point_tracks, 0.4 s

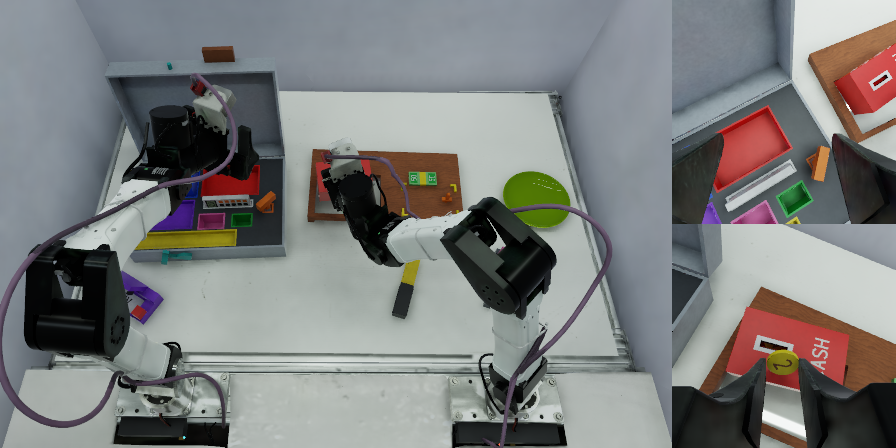R 12 -99 1029, -27 -69 68, 93 -36 0, 25. L -199 -150 965, 43 -47 77, 89 37 -27, 88. Camera 976, 0 -49 -87
0: (358.8, 215.3, 0.947)
1: (331.7, 180.6, 1.028)
2: (351.7, 172.9, 1.029)
10: (195.0, 171.5, 0.872)
11: (257.8, 156.8, 0.950)
12: (212.1, 138.9, 0.979)

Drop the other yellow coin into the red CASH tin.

0: (345.3, 217.2, 0.983)
1: (329.5, 168.2, 1.035)
2: (344.3, 166.4, 1.037)
10: (195.0, 171.5, 0.872)
11: (257.8, 156.8, 0.950)
12: (212.0, 138.8, 0.979)
